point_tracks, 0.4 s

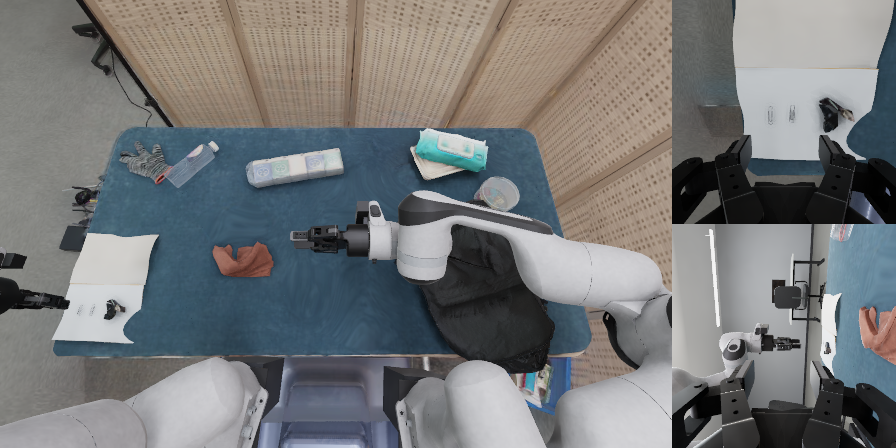R -83 37 687, -100 0 1, 1 36 93, 50. L -666 186 701, 0 37 93, 100 1 0, 60. Camera 851, 0 -36 -93
0: (352.3, 240.5, 0.686)
1: (297.4, 235.4, 0.654)
2: (301.1, 244.9, 0.720)
10: (-6.1, 296.4, 0.590)
11: (65.5, 304.4, 0.701)
12: (31.1, 304.0, 0.701)

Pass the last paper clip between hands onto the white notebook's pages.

0: (352.2, 240.4, 0.686)
1: (297.4, 235.2, 0.654)
2: (301.0, 244.9, 0.720)
10: (-6.0, 296.7, 0.591)
11: (65.4, 304.9, 0.702)
12: (31.0, 304.5, 0.702)
